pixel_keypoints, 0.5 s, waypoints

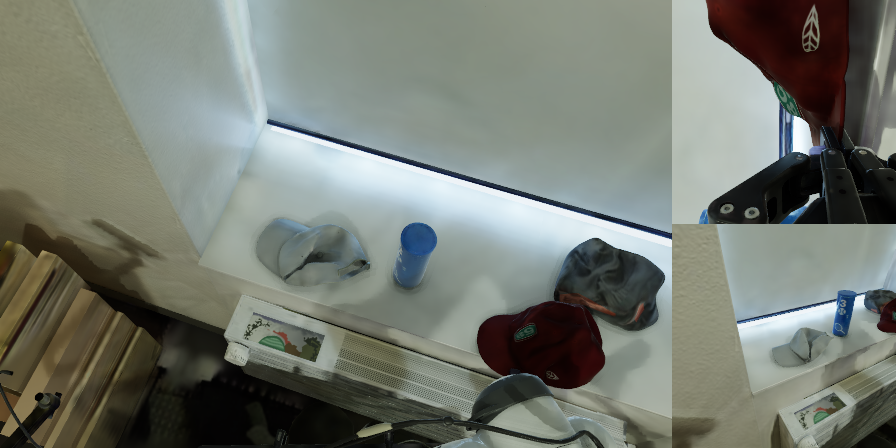R 395 337 1266, 25 -82 52, -3 53 85, 5. Camera 1311, 1 -45 -89

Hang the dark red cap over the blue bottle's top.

R669777434674685424671688421
